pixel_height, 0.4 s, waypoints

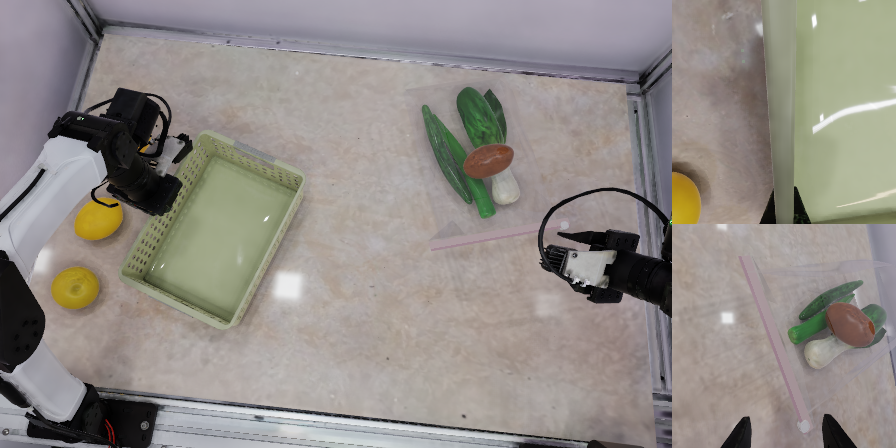R 358 758 214, -48 72 50, 18 -47 86, 42. L -282 839 315, 10 99 -1, 90 -10 -42, 5. Camera 920, 1 95 32, 100 -1 0

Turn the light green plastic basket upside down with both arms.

R528256163476512537509 L179192145536504481495
